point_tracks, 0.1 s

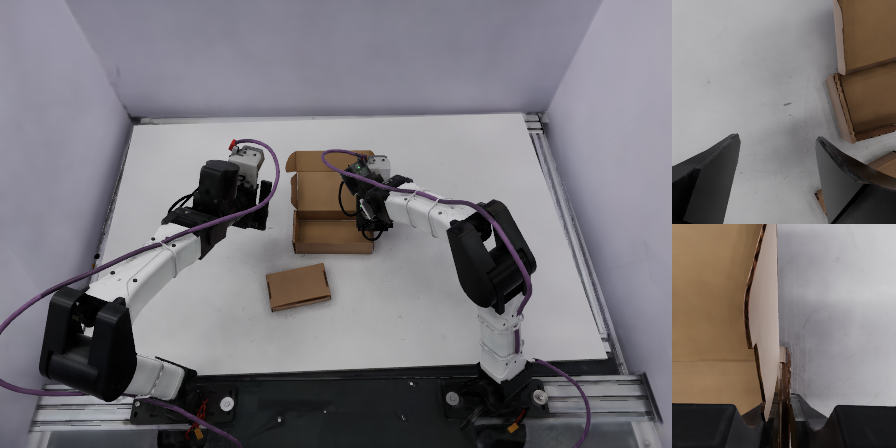R 83 2 1085, 3 2 100, 100 0 -3, 6. L -182 -35 991, 21 -31 93, 96 23 -14, 60. Camera 969, -1 -52 -85
0: (374.1, 223.8, 0.965)
1: (365.8, 224.9, 1.085)
2: (376.9, 224.8, 1.085)
10: (227.2, 225.2, 0.879)
11: (268.9, 211.9, 0.985)
12: (233.8, 203.6, 0.996)

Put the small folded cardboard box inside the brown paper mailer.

0: (375.1, 224.1, 0.965)
1: (367.8, 226.2, 1.085)
2: (376.3, 226.3, 1.085)
10: (222.6, 237.7, 0.875)
11: (272.5, 235.2, 0.973)
12: (240.7, 216.7, 0.994)
